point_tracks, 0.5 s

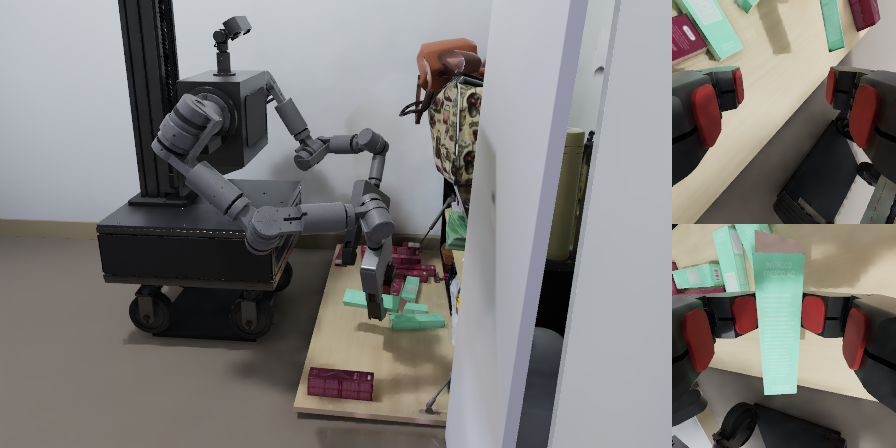R 144 247 1826, 13 67 74, -29 73 -61, 20. L 78 145 1996, -19 94 -30, -61 -35 -71, 106. Camera 973, 0 -94 -34
0: (379.8, 280.9, 1.738)
1: (384.2, 298.8, 1.838)
2: (381.1, 309.3, 1.814)
10: (365.3, 233.5, 2.031)
11: (348.1, 261.2, 1.951)
12: (369.6, 272.4, 2.041)

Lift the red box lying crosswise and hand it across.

0: (364.6, 304.2, 1.685)
1: (364.4, 335.2, 1.751)
2: (363.1, 341.6, 1.724)
10: (376.2, 239.0, 2.042)
11: (352.4, 270.0, 2.020)
12: (385.6, 276.1, 2.060)
